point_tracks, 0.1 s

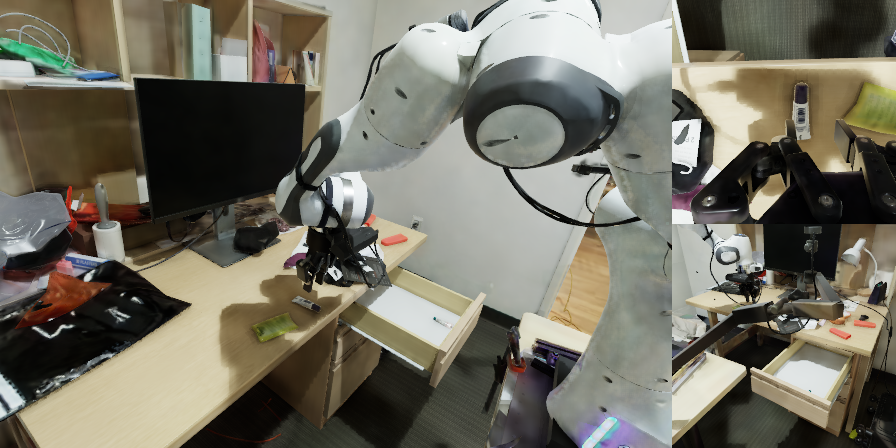R -55 147 882, -19 87 47, -60 27 -75, 40. Camera 590, 10 -90 -42
0: (321.9, 242.8, 0.826)
1: (321.4, 278.7, 0.905)
2: (305.7, 288.4, 0.859)

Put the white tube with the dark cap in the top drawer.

0: (313.9, 246.4, 0.840)
1: (315.1, 281.5, 0.918)
2: (299.1, 291.5, 0.873)
